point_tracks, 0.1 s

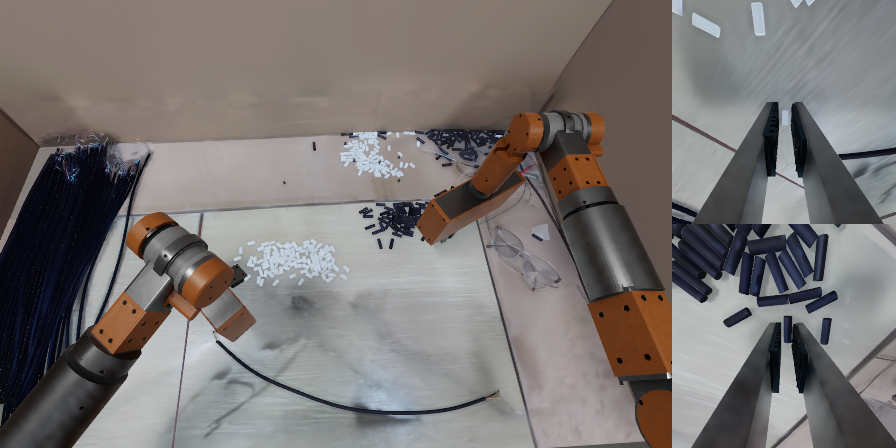R 212 18 675, -5 44 90, 86 -43 26, 9. L -191 137 593, -6 43 90, 70 66 -28, 10. Camera 615, 5 -43 -90
0: (469.5, 202.4, 0.567)
1: (439.5, 236.4, 0.671)
2: (451.0, 229.9, 0.678)
10: (204.2, 284.6, 0.485)
11: (229.5, 310.4, 0.589)
12: (218.9, 297.8, 0.597)

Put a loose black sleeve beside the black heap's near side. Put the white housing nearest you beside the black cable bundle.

0: (469.6, 202.4, 0.567)
1: (441.2, 235.4, 0.672)
2: (449.3, 230.9, 0.677)
10: (204.2, 284.6, 0.485)
11: (227.8, 308.4, 0.590)
12: (220.6, 299.9, 0.596)
